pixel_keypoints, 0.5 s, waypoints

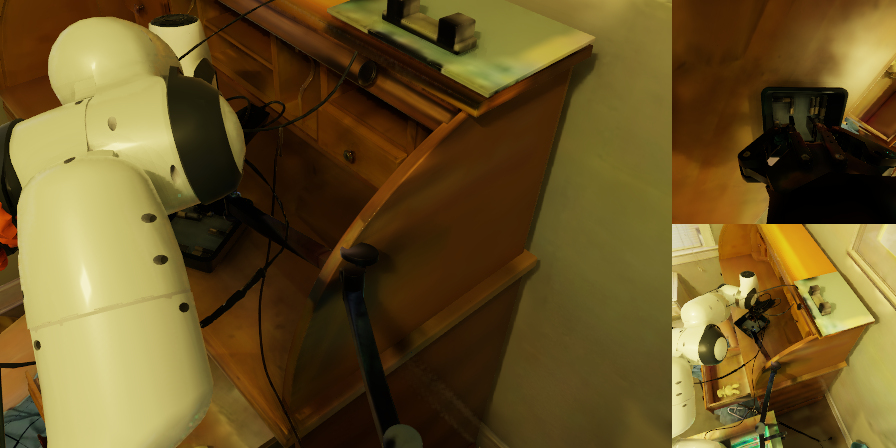R -231 -42 1158, 1 74 68, -35 63 -69, 23. Camera 1026, -1 -74 -68

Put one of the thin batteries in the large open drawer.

R372434550386496548374520546
